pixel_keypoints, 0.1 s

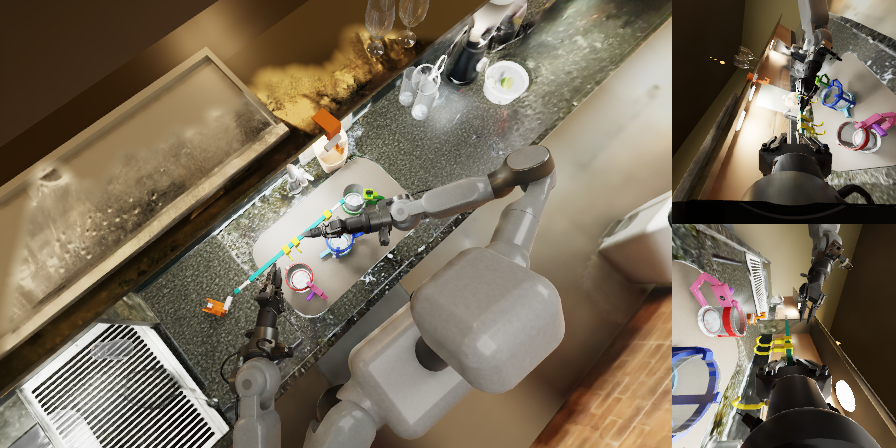R -92 32 1100, -98 20 -7, 1 -30 -95, 12. L -158 119 1013, 8 -81 58, 33 57 75, 25. Camera 1272, 0 -29 -96

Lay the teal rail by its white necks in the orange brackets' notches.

R509504500469517495468515505 L428621483445570493434553492
